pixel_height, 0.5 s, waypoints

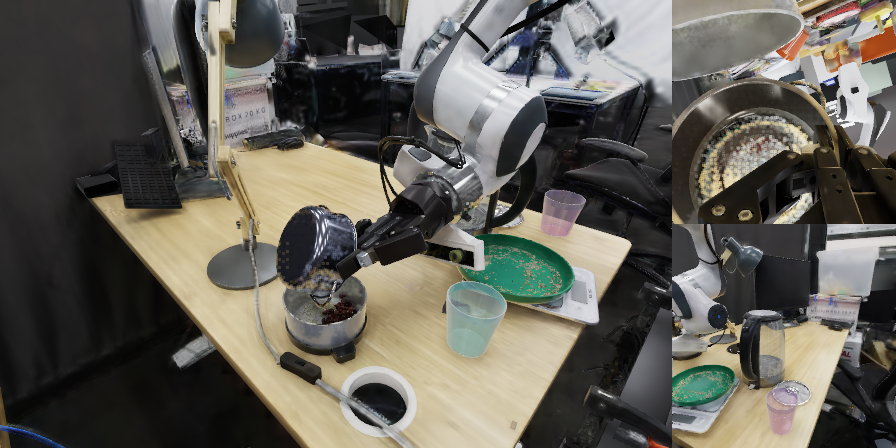R 7 263 364, -77 26 -58, 50 -32 -80, 9. Camera 406, -1 49 87, 100 2 0

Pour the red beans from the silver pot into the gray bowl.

R335258158512500468491
